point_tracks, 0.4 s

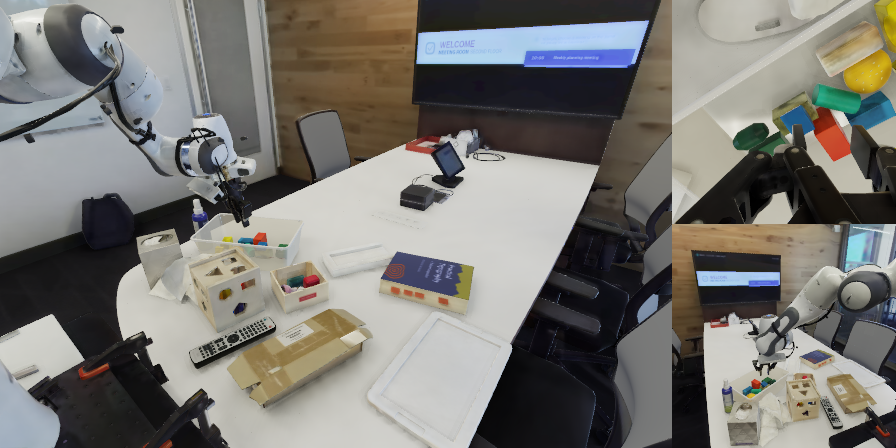R -300 -9 1104, 11 80 59, -73 -33 59, 39. Camera 643, -2 -89 -45
0: (231.4, 188.8, 1.034)
1: (247.4, 224.4, 1.087)
2: (236.9, 218.3, 1.121)

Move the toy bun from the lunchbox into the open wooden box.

0: (222.6, 189.1, 1.072)
1: (239.5, 223.0, 1.125)
2: (232.9, 215.6, 1.166)
